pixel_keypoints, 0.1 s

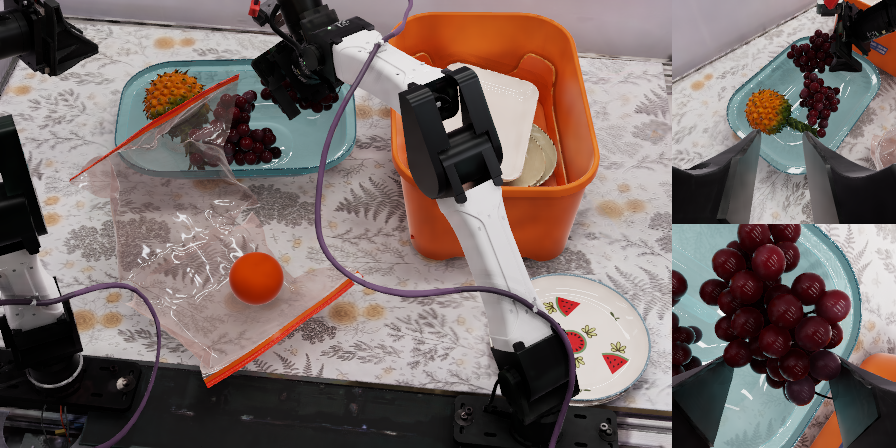R -41 -201 1576, -24 -1 97, 79 -58 19, 78. L -334 -249 1371, 73 -36 58, 67 54 -51, 34. Camera 1145, 0 -67 -74

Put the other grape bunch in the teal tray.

R494299512457328512486298508 L167257500260234501240209499
